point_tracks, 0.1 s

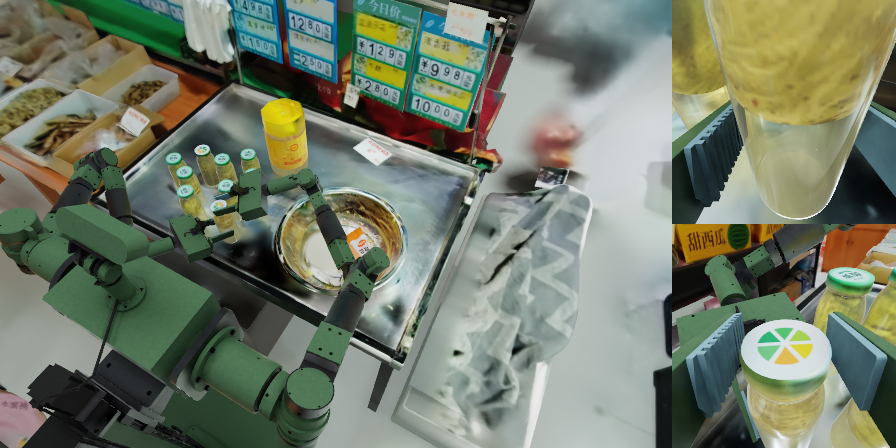R -355 -57 1197, -94 28 18, -12 -80 59, 50. L -360 8 1282, 80 -30 52, 56 67 -49, 62. Camera 1109, 0 -59 -81
0: (255.0, 193.7, 1.176)
1: (218.6, 214.3, 1.176)
2: (219.7, 196.5, 1.218)
10: (188.4, 238.3, 1.220)
11: (230.6, 235.2, 1.262)
12: (219.9, 218.2, 1.302)

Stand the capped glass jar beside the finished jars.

0: (255.0, 199.8, 1.167)
1: (217.7, 213.4, 1.184)
2: (221.8, 199.0, 1.216)
10: (189.2, 239.8, 1.218)
11: (230.4, 234.0, 1.266)
12: (220.3, 219.9, 1.299)
